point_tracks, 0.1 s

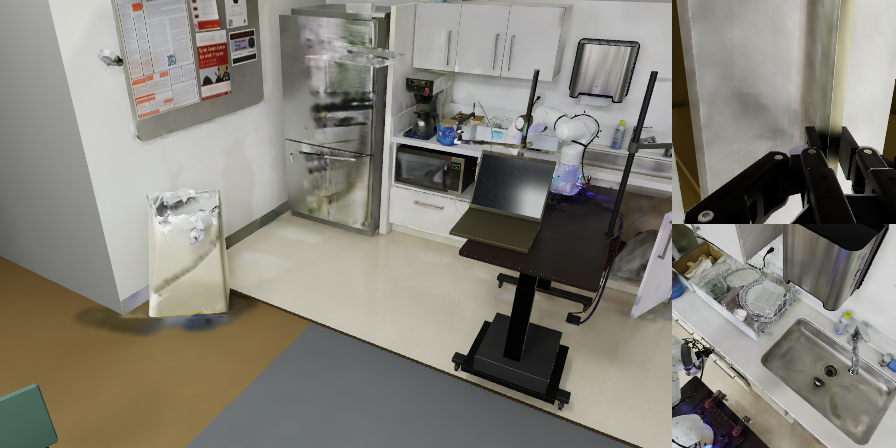R 1132 -220 3606, 40 26 88, -32 94 -12, 18. Camera 1180, 0 -89 -46
0: (492.6, 187.7, 3.500)
1: (495.5, 190.6, 3.608)
2: (494.0, 195.6, 3.604)

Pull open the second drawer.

0: (490.2, 191.4, 3.449)
1: (492.8, 195.7, 3.556)
2: (492.0, 198.3, 3.553)
